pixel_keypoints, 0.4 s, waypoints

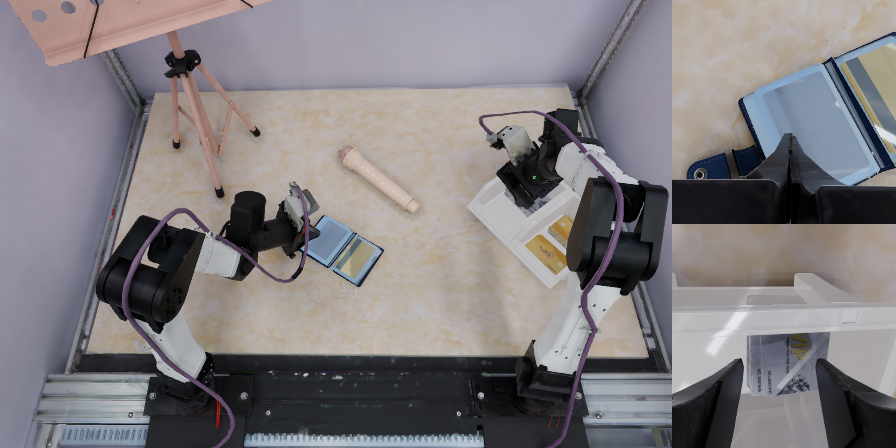R 426 -69 1076, -6 10 99, 77 -63 11, 56. L -46 17 1056, 79 -22 57, 52 74 -44, 0. Camera 962, -3 -48 -87

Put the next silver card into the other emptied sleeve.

R716445514677474512699446512 L430531501480518503476508503
